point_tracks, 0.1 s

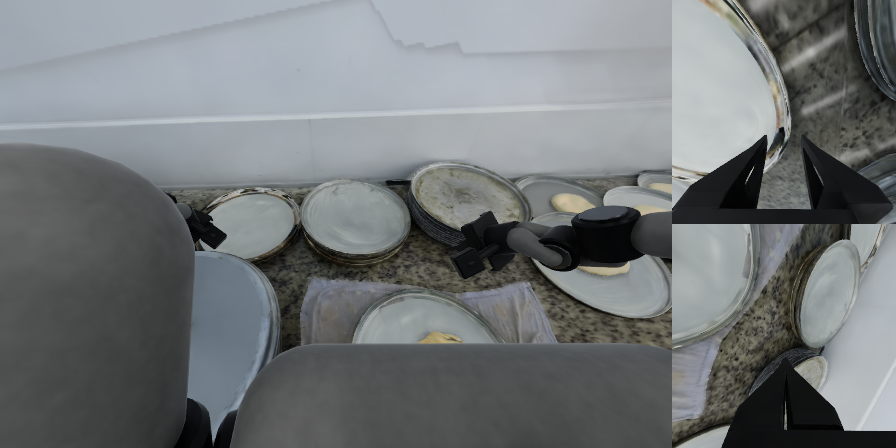R 270 49 564, -36 20 91, -48 -88 0, 0. L -370 65 698, 0 68 73, -44 66 -61, 41. Base. Camera 609, -1 -70 -72
0: (510.0, 238.1, 0.455)
1: (459.1, 249.9, 0.564)
2: (454.9, 242.0, 0.565)
10: (182.4, 217.0, 0.610)
11: (193.0, 255.8, 0.679)
12: (210.0, 240.0, 0.717)
base: (0.000, 0.000, 0.000)

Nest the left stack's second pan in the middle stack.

0: (510.1, 238.0, 0.455)
1: (459.2, 249.9, 0.565)
2: (454.9, 242.0, 0.565)
10: (186.4, 223.9, 0.623)
11: (196.2, 261.8, 0.691)
12: (213.2, 245.8, 0.729)
